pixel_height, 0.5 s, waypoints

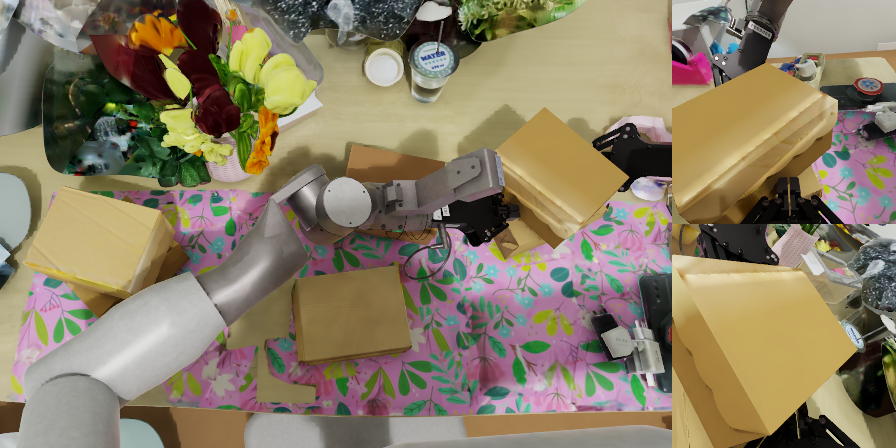R 339 707 376, -86 43 28, -2 -58 81, 2. L 236 709 290, 92 37 11, 8 9 -99, 2. Camera 823, 0 93 36, 100 0 0

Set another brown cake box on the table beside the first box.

R516171132501490499501 L451233130500500499501
